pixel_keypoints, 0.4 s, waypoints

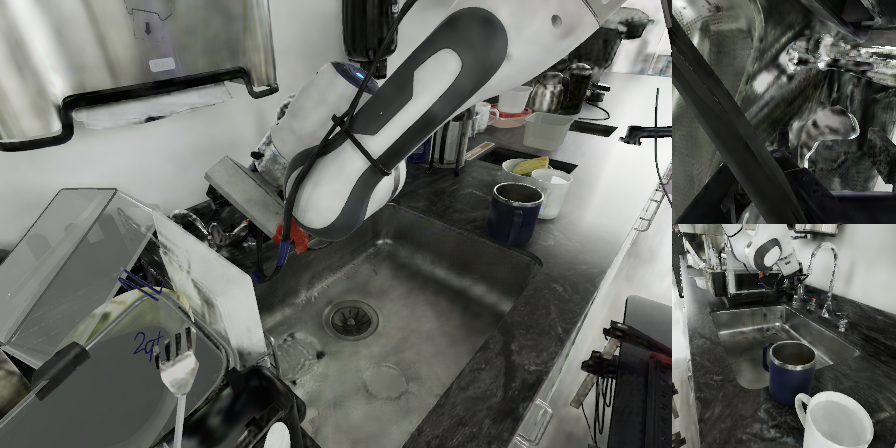R -186 7 629, -62 52 59, -72 -68 -16, 60. Camera 441, -4 -84 -53

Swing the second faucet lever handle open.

R417467537401543537365495532
